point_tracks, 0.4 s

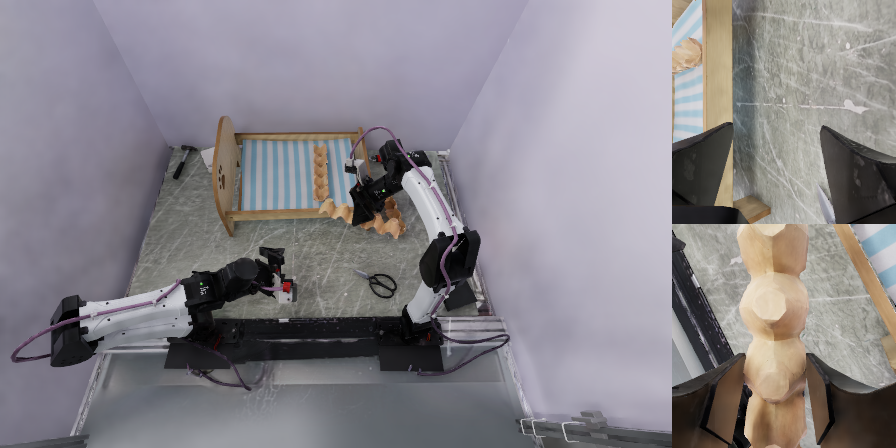R 63 -23 904, -71 38 59, 37 -50 78, 51. L -155 115 892, 68 -19 70, -2 96 27, 76. Camera 974, 6 -51 -86
0: (391.2, 198.4, 0.833)
1: (353.5, 222.2, 0.876)
2: (361.3, 210.5, 0.931)
10: (245.1, 276.7, 0.808)
11: (282.7, 279.1, 0.905)
12: (281.8, 248.4, 0.879)

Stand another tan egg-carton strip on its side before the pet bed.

0: (372.9, 209.7, 0.857)
1: (338.6, 237.0, 0.884)
2: (342.5, 224.7, 0.941)
10: (251.0, 281.6, 0.814)
11: (288.2, 278.3, 0.913)
12: (287.4, 250.4, 0.871)
